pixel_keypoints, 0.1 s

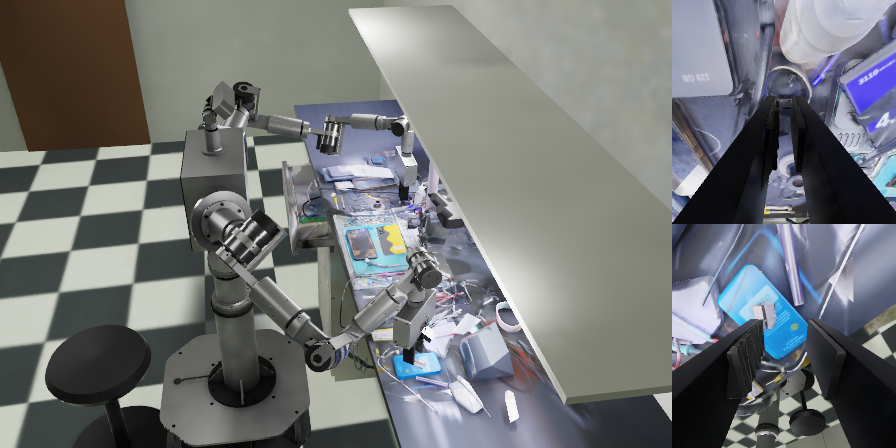R 194 323 1570, 3 83 55, -54 48 -70, 37. L 244 -104 2263, 0 83 56, 15 56 -82, 10. Camera 1218, 0 -83 -56

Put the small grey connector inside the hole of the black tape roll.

R578638500581682498572701502 L569414500568459502566455498
